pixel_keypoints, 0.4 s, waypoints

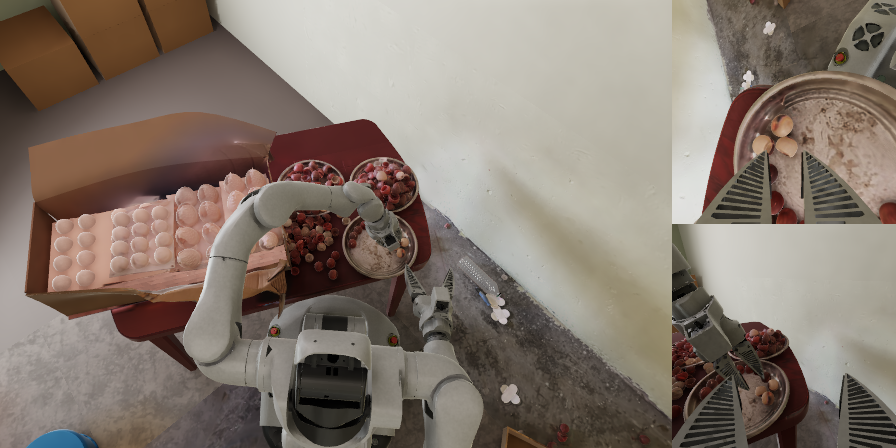R 276 138 1228, 8 -63 77, 100 9 -2, 119. L 196 60 1430, 34 36 87, -85 51 12, 37. Camera 1328, 2 -50 -87

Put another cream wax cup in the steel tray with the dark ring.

L535494450529523450539511463
